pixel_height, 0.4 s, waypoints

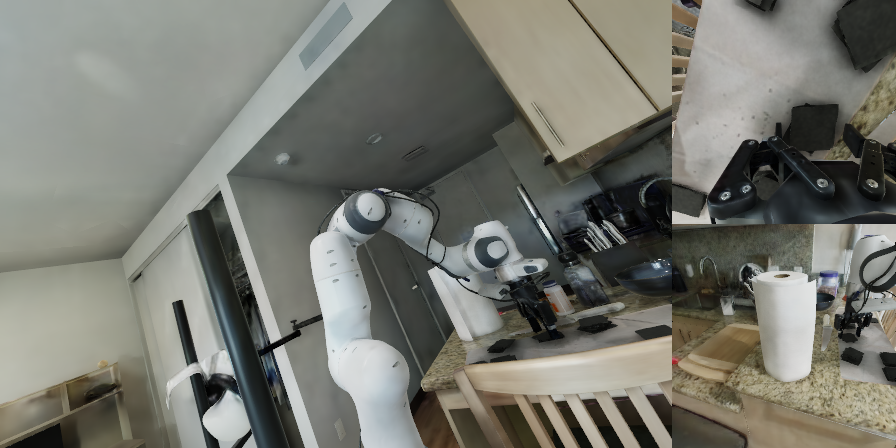R 506 332 826, -1 100 0, 16 0 99, 74. Camera 346, 9 -22 97, 93 38 0

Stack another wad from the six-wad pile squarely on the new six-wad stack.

R545333016499501500496
